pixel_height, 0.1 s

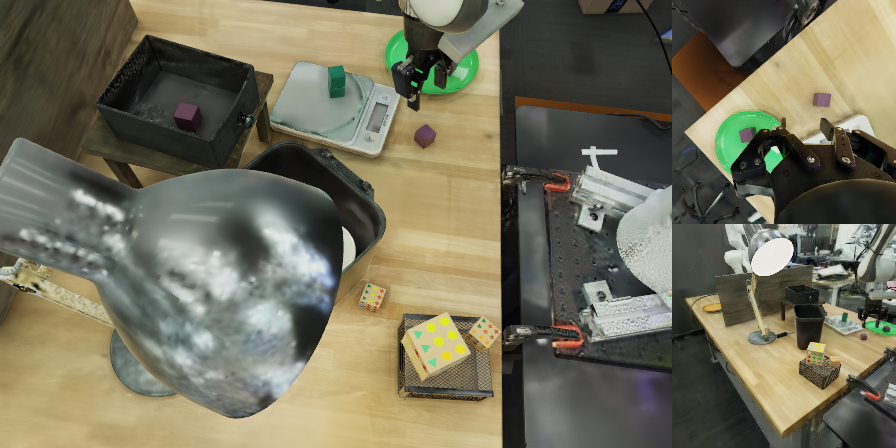R 164 635 563, 15 98 -12, -72 3 -69, 62. Camera 691, 1 90 45, 100 -2 0

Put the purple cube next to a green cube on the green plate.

R431105065502504504499
